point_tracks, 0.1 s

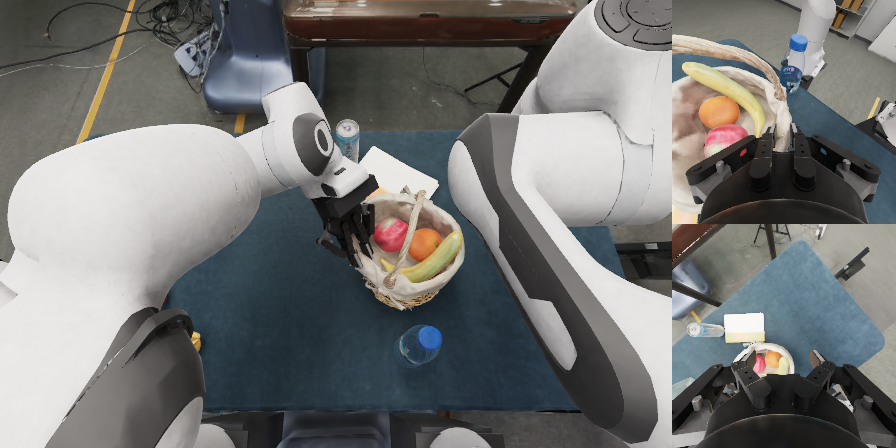R 264 -75 581, 13 22 97, 78 58 -24, 85. L 48 59 719, 40 81 42, -73 56 -39, 21. Camera 854, -2 -41 -91
0: (535.7, 142.1, 0.465)
1: (476.7, 157.7, 0.594)
2: (536.6, 194.7, 0.568)
10: (336.0, 202.5, 0.668)
11: (353.2, 261.2, 0.711)
12: (368.3, 248.5, 0.727)

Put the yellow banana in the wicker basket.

0: (549.9, 129.4, 0.481)
1: (487.0, 150.8, 0.609)
2: (543.2, 190.1, 0.582)
10: (348.4, 203.8, 0.697)
11: (367.3, 256.7, 0.745)
12: (374.4, 250.8, 0.753)
